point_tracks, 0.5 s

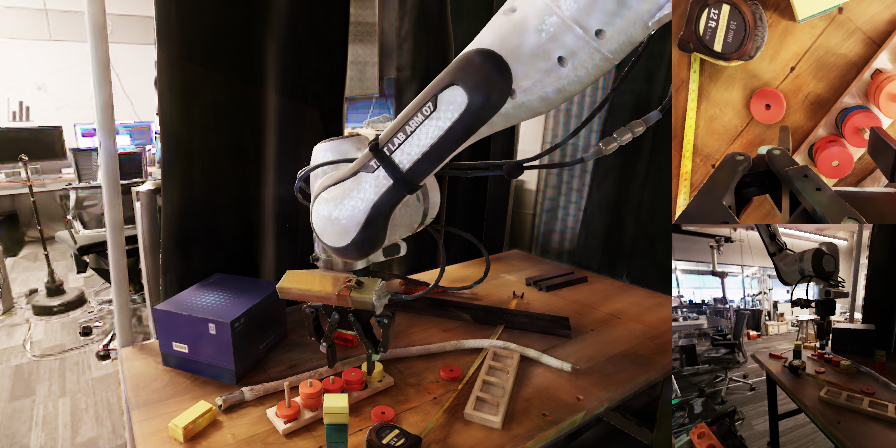R 23 217 675, 6 97 23, -92 -4 39, 56. Camera 461, -3 -97 -25
0: (347.1, 292.3, 0.647)
1: (374.6, 369.4, 0.661)
2: (328.6, 361.3, 0.690)

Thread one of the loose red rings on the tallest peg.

0: (383.7, 313.2, 0.633)
1: (408.9, 389.8, 0.653)
2: (359.3, 382.8, 0.673)
